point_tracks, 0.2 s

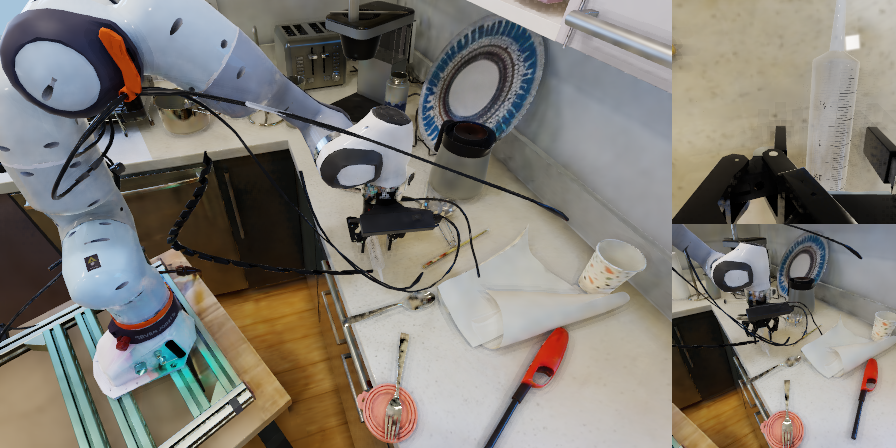R 94 55 845, 0 71 71, -99 8 -8, 59. Camera 658, 0 -71 -71
0: (379.9, 210.0, 0.760)
1: (391.6, 245.4, 0.848)
2: (359.0, 248.3, 0.842)

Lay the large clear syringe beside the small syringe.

0: (379.9, 210.0, 0.757)
1: (391.6, 245.5, 0.846)
2: (358.8, 248.3, 0.839)
